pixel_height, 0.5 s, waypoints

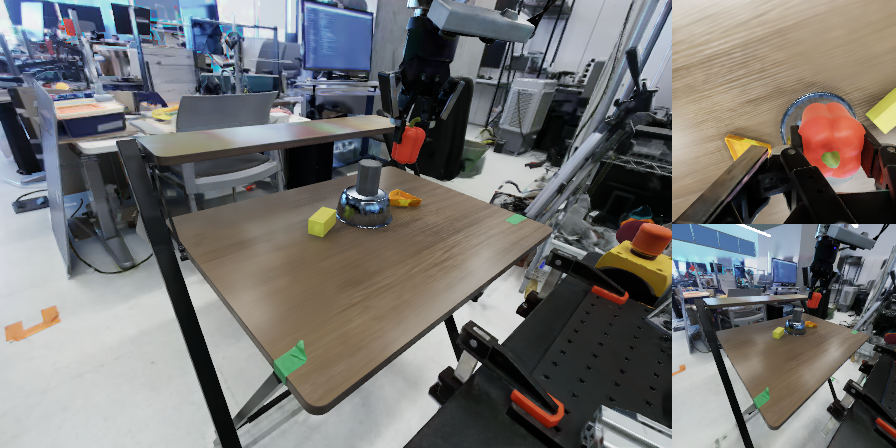R 130 120 538, -4 100 1, -93 -4 -37, 42. Camera 282, 4 48 88, 100 -8 0

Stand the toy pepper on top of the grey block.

R374131153500485495459
